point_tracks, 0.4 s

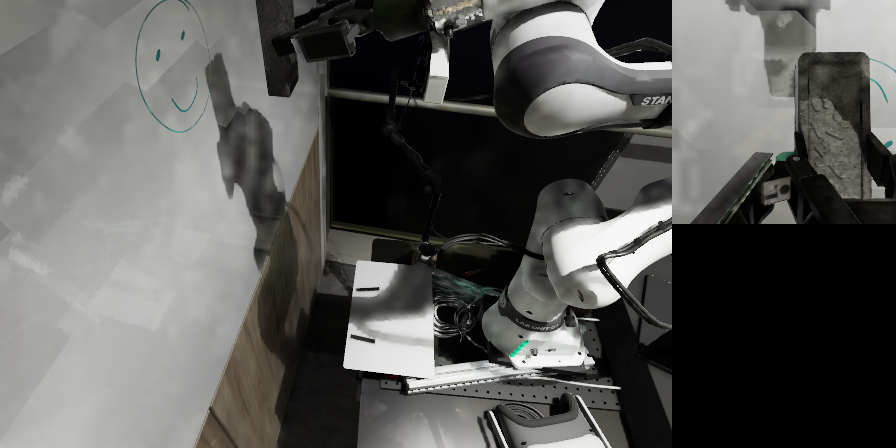R -57 -225 484, -92 11 39, -19 74 -65, 45. Camera 936, 0 -67 -75
0: (384.3, 5.2, 0.437)
1: (295.3, 25.7, 0.505)
2: (281.0, 49.2, 0.462)

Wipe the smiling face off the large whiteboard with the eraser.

0: (374.9, 1.6, 0.436)
1: (282.7, 30.4, 0.490)
2: (276.9, 39.2, 0.474)
